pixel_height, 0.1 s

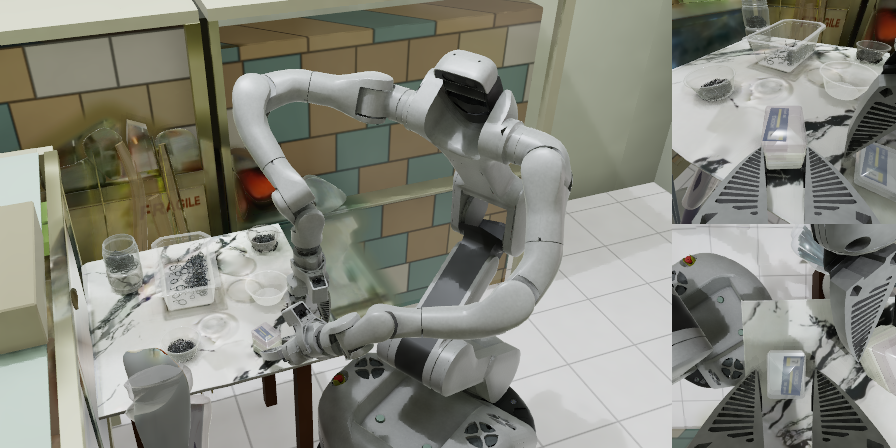R -66 1252 1374, 1 100 1, -94 1 -34, 68. L -153 1254 1287, -55 64 54, 70 0 72, 52. Base. Camera 1276, 0 56 83, 100 0 0

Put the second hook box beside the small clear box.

R309316056500495500501 L274349022500500500492 B500500500
